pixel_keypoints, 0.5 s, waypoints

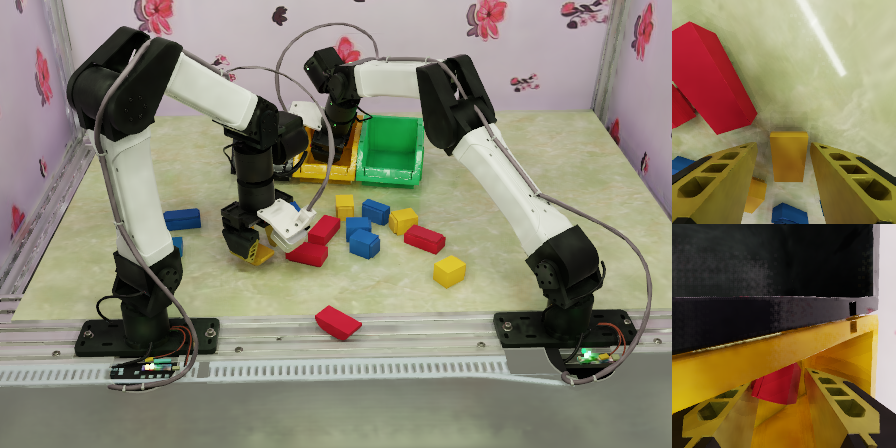R -18 -158 1534, -19 39 90, 22 -88 43, 41. L -124 39 1247, 1 83 56, -64 44 -63, 52. Camera 748, 0 -83 -55

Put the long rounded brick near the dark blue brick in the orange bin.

R505273422485346426495304429 L419452503416553510432537495
